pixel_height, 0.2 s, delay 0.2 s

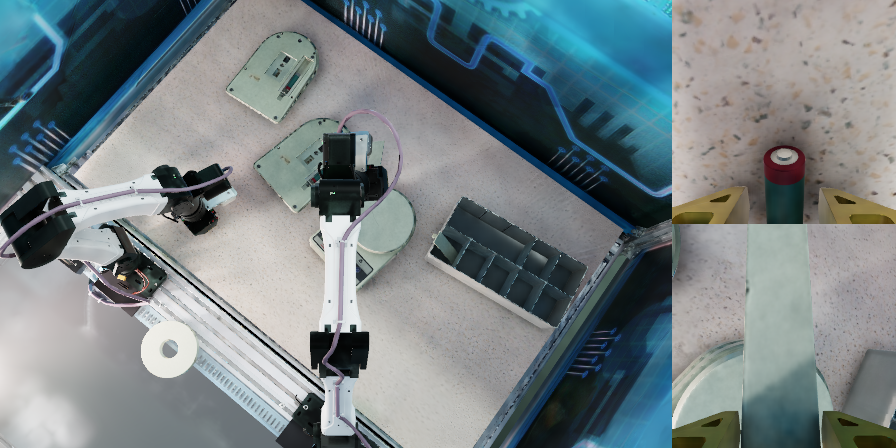R 69 1085 334, 38 84 38, 92 -39 -5, 28. L -311 1265 297, 0 100 1, 63 1 -77, 25. Camera 1281, 0 98 22, 100 0 0

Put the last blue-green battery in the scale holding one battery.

R343168197525523509496 L202218016500500500501
